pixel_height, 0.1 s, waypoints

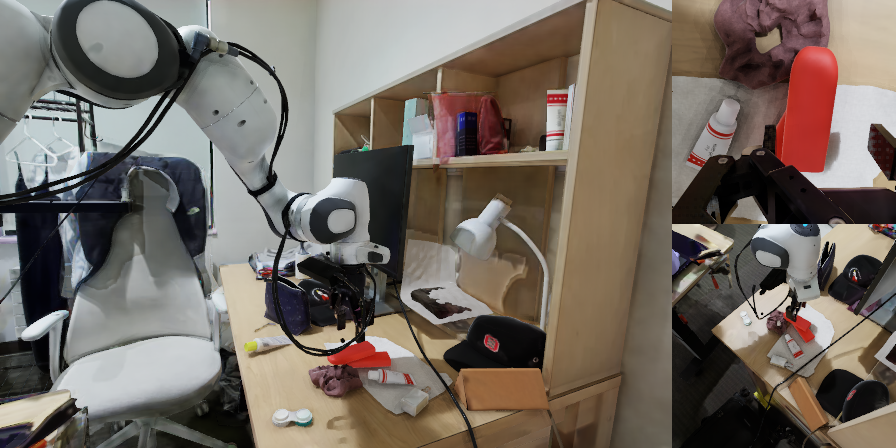R 41 349 698, 4 100 -1, -56 3 83, 69. Camera 426, 0 14 99, 100 -2 0

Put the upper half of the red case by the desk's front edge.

R352333079501500504501
